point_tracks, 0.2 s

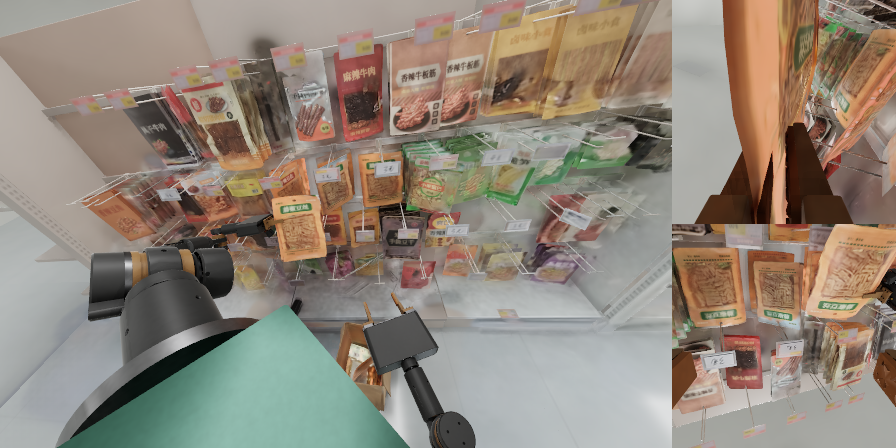R 118 209 607, -26 -61 74, -95 29 -10, 72. L -209 -13 867, 97 -15 -20, 15 -29 94, 4. Base. Head 49 43. Camera 1356, -16 -77 -62
0: (402.0, 348.5, 0.518)
1: (396.3, 297.0, 0.612)
2: (364.1, 308.1, 0.603)
10: (252.5, 225.2, 0.891)
11: (282.0, 219.8, 0.878)
12: (279.5, 221.5, 0.855)
base: (0.000, 0.000, 0.000)
head: (0.852, 0.751)

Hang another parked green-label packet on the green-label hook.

10: (270.2, 224.6, 0.899)
11: (299.6, 219.4, 0.886)
12: (298.0, 220.8, 0.866)
head: (0.849, 0.752)
